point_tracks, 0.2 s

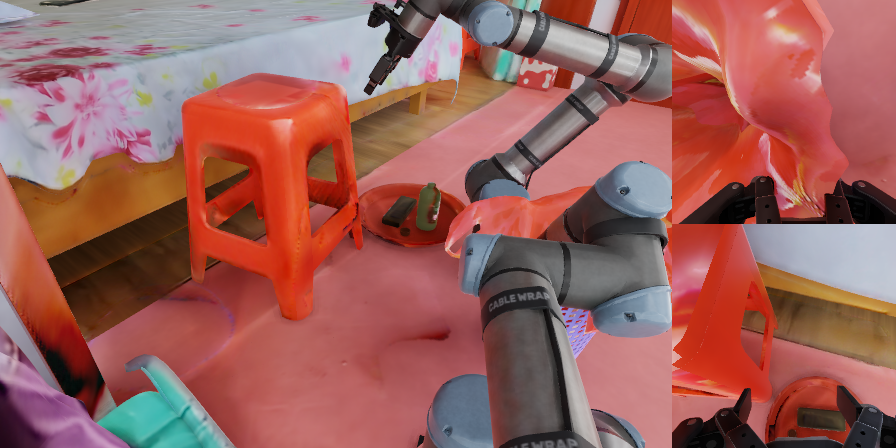R 92 -345 1104, -46 61 64, 38 -51 77, 87. L 330 105 774, -7 47 88, -63 66 -40, 38. Camera 761, 0 -83 -56
0: (398.4, 47.0, 1.027)
1: (365.2, 94.3, 1.063)
2: (378.7, 82.7, 1.145)
10: (555.7, 255.6, 0.668)
11: (513.7, 294.6, 0.762)
12: (528.7, 271.3, 0.785)

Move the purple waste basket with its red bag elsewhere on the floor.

10: (554.9, 258.3, 0.671)
11: (518.0, 289.0, 0.773)
12: (523.2, 280.9, 0.781)
